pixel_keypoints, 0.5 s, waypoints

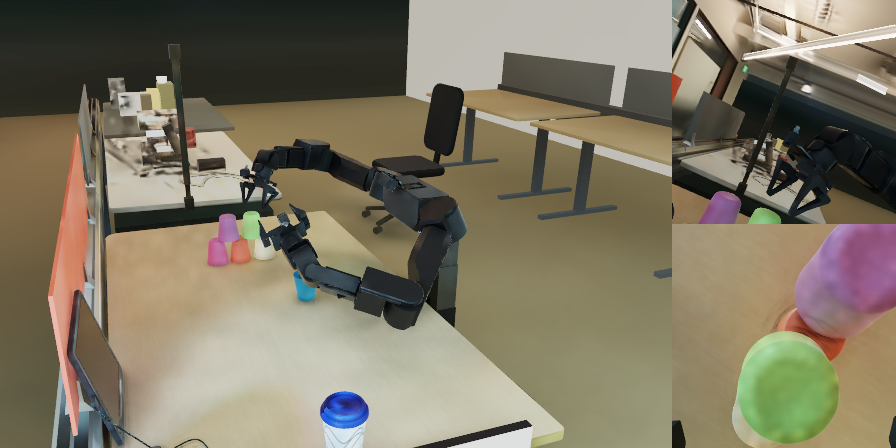R -289 -73 2166, -28 96 -5, -80 -20 57, 89. L -174 -25 1773, -49 -69 53, 87 -47 18, 99. Base. Camera 878, 0 -94 -34

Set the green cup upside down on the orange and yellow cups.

R431396497431449496409440496 L459531500459472500421503500 B500500500
